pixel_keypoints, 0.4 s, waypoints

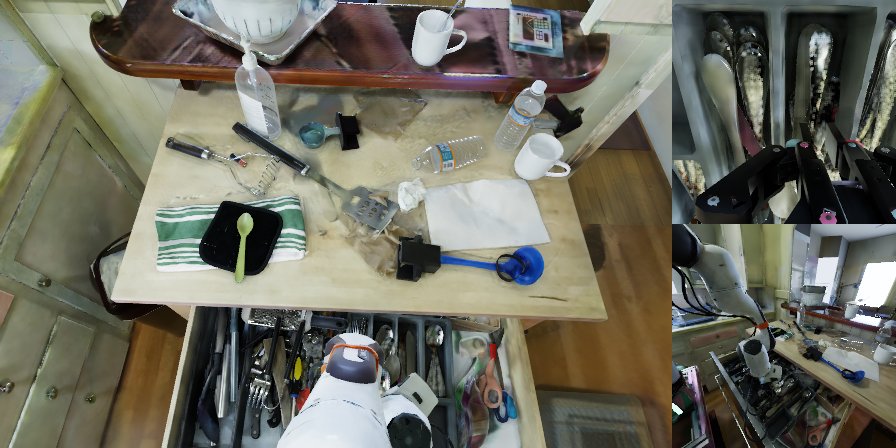R 99 403 857, 0 31 95, -100 -9 3, 20. Camera 802, 1 -46 -89

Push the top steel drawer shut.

R572784408568770423546766419
